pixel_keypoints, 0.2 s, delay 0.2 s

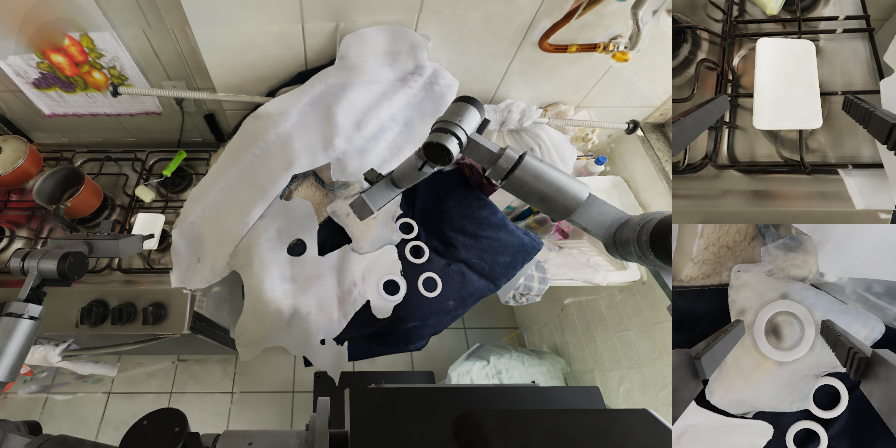R 75 -48 751, -24 19 95, 76 -57 31, 64. L -559 33 879, -2 -12 99, 100 1 2, 92. Camera 893, 0 -47 -88

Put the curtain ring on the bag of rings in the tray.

R551451514519486514543460510 L268530500321518500277518500
